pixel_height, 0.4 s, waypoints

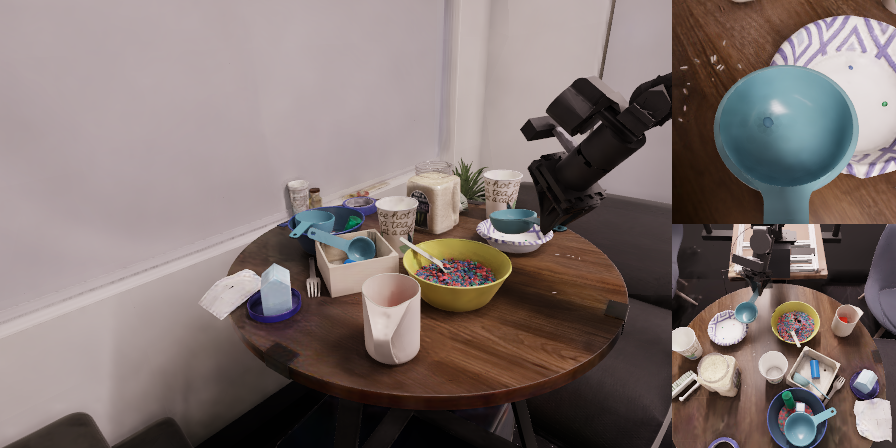R 344 285 613, -22 75 62, 94 -1 33, 17. Camera 391, -3 38 93, 100 8 0

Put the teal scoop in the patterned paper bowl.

R558218100508481504487
